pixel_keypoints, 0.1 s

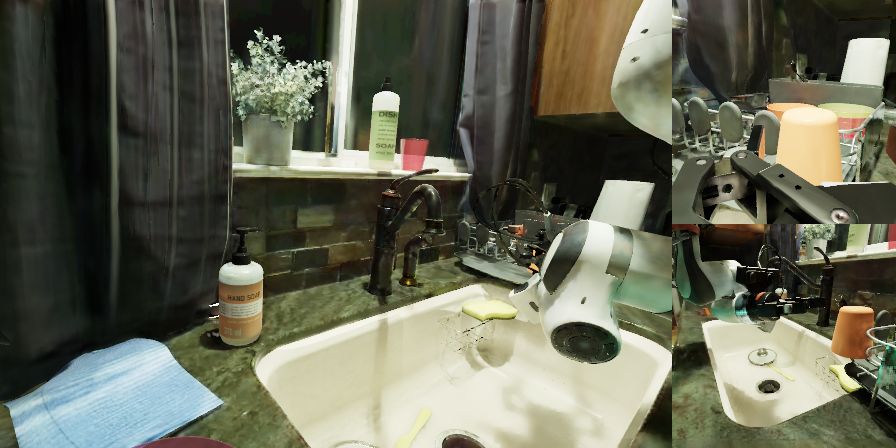R 468 48 693, 46 -30 84, 89 13 -44, 88. Camera 296, 6 -98 -19

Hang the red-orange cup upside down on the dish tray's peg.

R724569500687527502751540497
